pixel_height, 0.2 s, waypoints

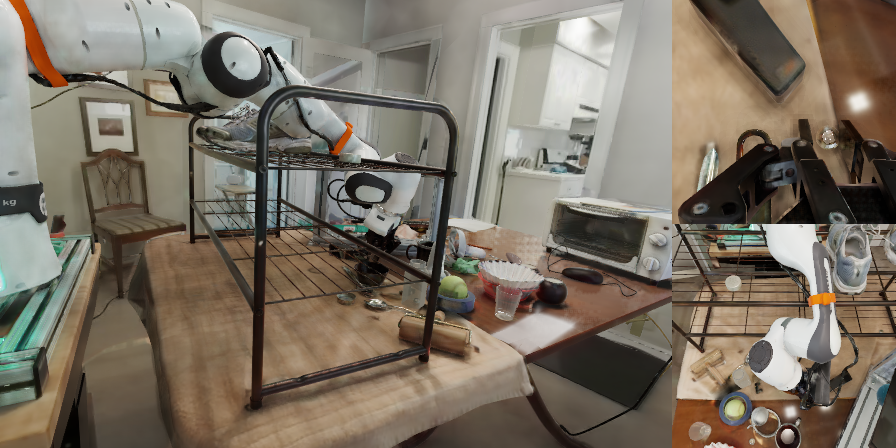R 125 338 1013, -14 88 46, 96 0 29, 28. Camera 358, 1 23 97, 100 -7 0

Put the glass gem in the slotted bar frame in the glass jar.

R372260016501504500500
